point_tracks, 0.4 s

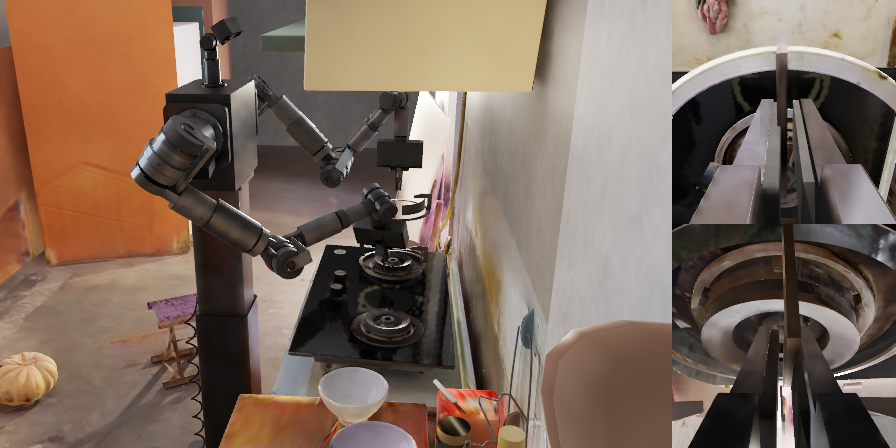R 154 94 2048, 19 60 78, -94 -11 31, 4. L 211 -127 2248, -1 94 35, 99 5 -12, 4. Camera 960, 0 -94 -34
0: (380.9, 231.5, 1.955)
1: (389.9, 254.9, 2.045)
2: (382.4, 253.9, 2.052)
10: (400.1, 151.6, 2.206)
11: (402.1, 186.4, 2.246)
12: (395.0, 186.1, 2.249)

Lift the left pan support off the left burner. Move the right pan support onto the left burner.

0: (380.2, 235.0, 1.956)
1: (388.6, 258.4, 2.046)
2: (382.3, 257.6, 2.052)
10: (400.2, 152.2, 2.203)
11: (401.8, 187.1, 2.243)
12: (395.9, 186.9, 2.245)
